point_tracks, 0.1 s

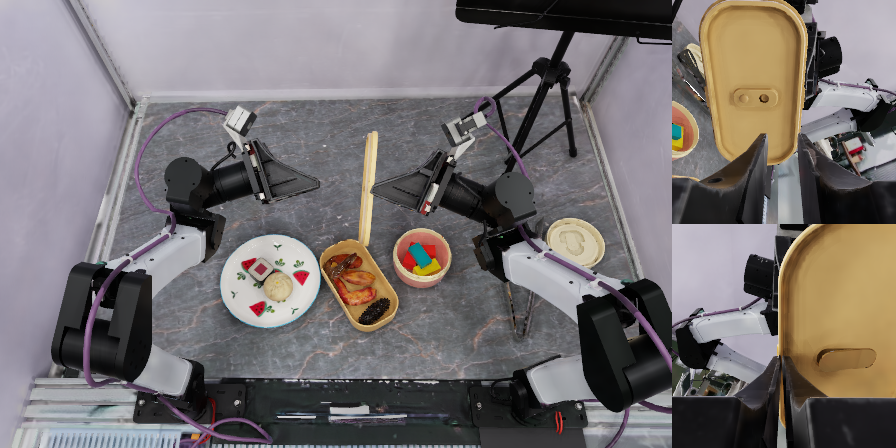R 69 -59 793, -92 -39 0, 3 -8 100, 3. L -39 -71 817, 95 -30 -4, -4 2 -100, 21. Camera 969, -3 -49 -87
0: (450.6, 215.8, 0.794)
1: (380.5, 186.2, 0.782)
2: (379.7, 186.2, 0.805)
10: (241.4, 202.3, 0.822)
11: (310.6, 179.2, 0.797)
12: (312.7, 180.8, 0.838)

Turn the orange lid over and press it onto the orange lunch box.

0: (453.3, 219.6, 0.798)
1: (381.2, 194.1, 0.802)
2: (381.9, 194.2, 0.822)
10: (214.4, 207.2, 0.813)
11: (283.3, 184.3, 0.786)
12: (286.9, 185.0, 0.828)
